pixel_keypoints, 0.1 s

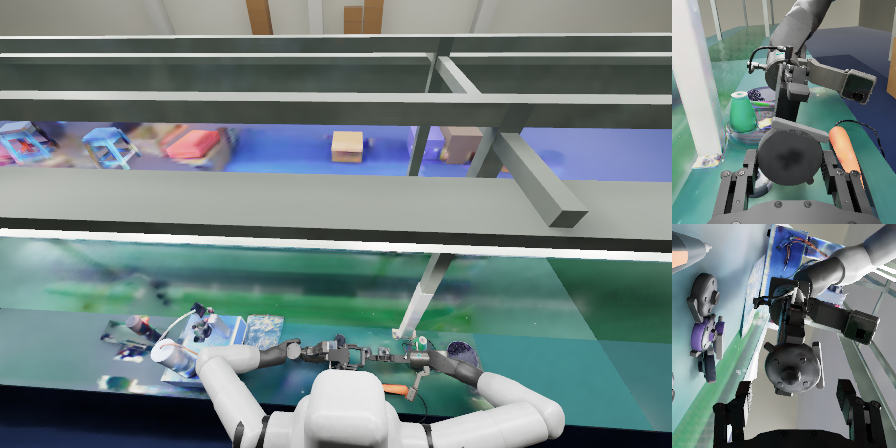R 144 522 987, -99 1 11, -10 -49 -87, 69. L 95 524 996, 100 1 -9, -6 78 -62, 52. Camera 1203, -1 -69 -72

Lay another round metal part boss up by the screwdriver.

R567700502534698501537697490 L496697498526705503526691480
